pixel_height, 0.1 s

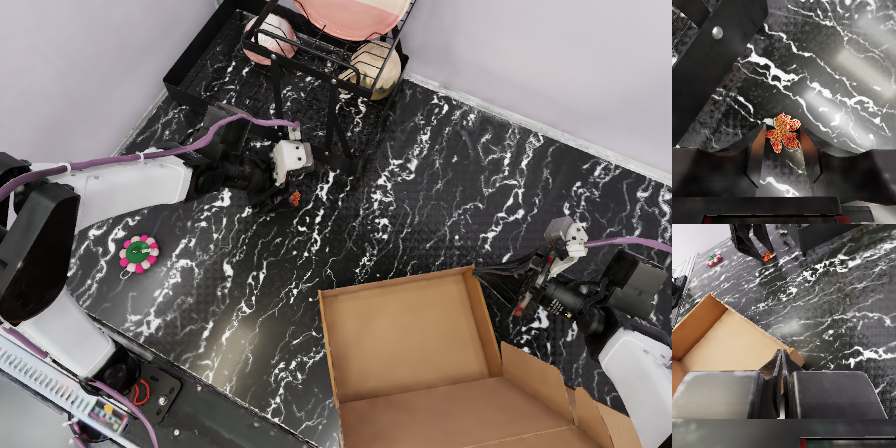R 228 671 172, -80 20 56, 60 34 73, 0. L -92 731 336, 72 68 14, 20 0 -98, 42. Camera 750, -1 94 35, 100 1 0

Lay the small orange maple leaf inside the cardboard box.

R479274065495502498500 L292190053499500500480
